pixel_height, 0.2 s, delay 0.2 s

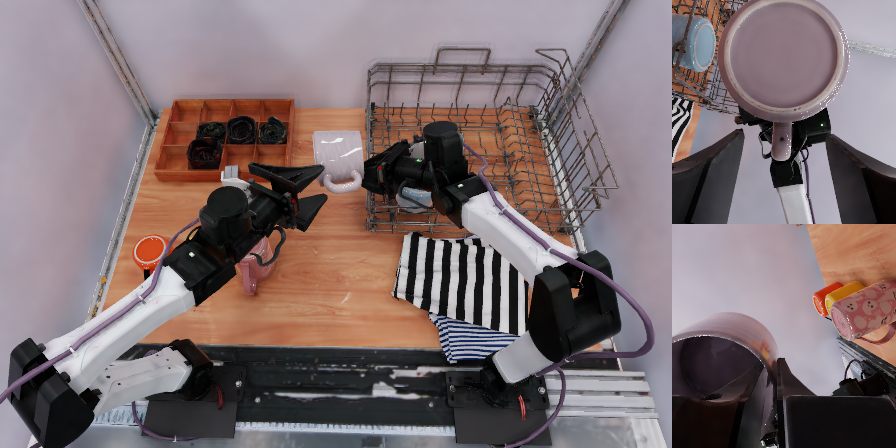R 19 688 517, -82 33 47, 16 92 -36, 7. L -44 630 450, 56 14 82, -4 -98 19, 68. Camera 948, -1 86 50, 100 2 0

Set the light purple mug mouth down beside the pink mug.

R352173260500500500493 L330179319500500499501
